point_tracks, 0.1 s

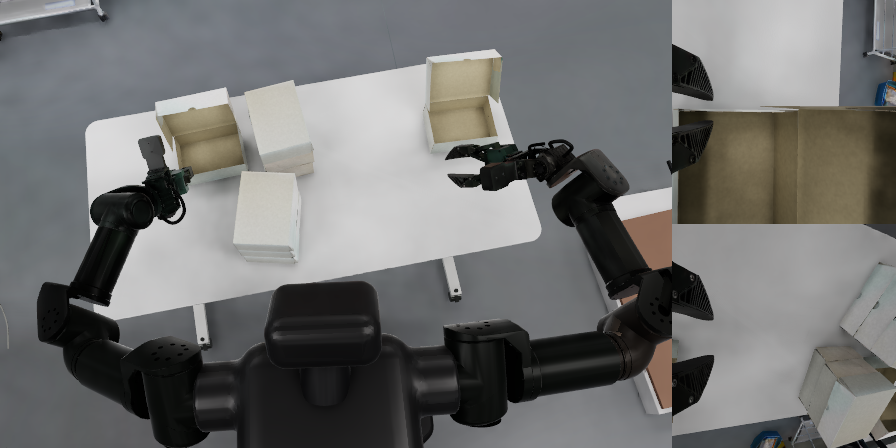R 268 -134 1203, -62 -6 78, -21 -95 -23, 35. L -420 -140 1375, -12 -31 94, 97 -22 5, 21. Camera 1320, -1 -30 -95
0: (494.3, 165.0, 1.109)
1: (452.2, 178.2, 1.210)
2: (448.4, 155.3, 1.197)
10: (171.1, 182.5, 1.262)
11: (187.0, 170.2, 1.376)
12: (171.8, 173.6, 1.374)

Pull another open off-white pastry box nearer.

0: (494.3, 165.0, 1.109)
1: (452.1, 178.0, 1.209)
2: (448.4, 155.4, 1.197)
10: (171.8, 182.9, 1.267)
11: (183.7, 171.8, 1.381)
12: (176.3, 173.5, 1.380)
